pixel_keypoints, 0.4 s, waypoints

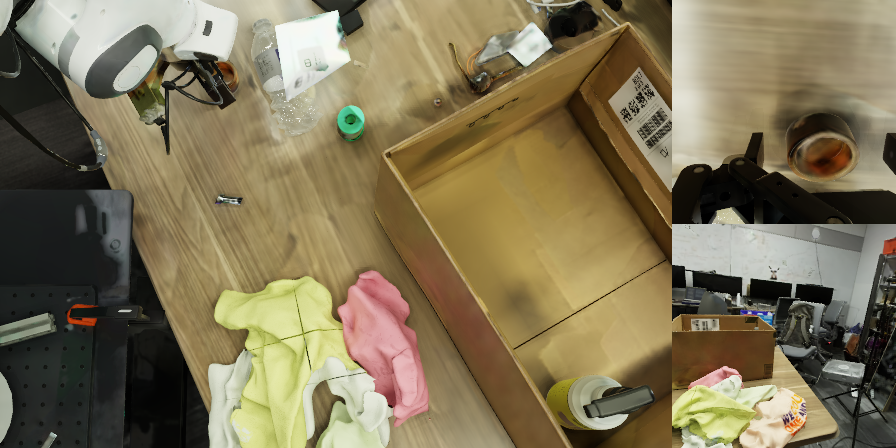R -190 -231 1155, 16 17 97, -51 -83 23, 84. Camera 1089, 0 -25 -97

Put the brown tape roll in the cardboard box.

R360236509402321509369241509
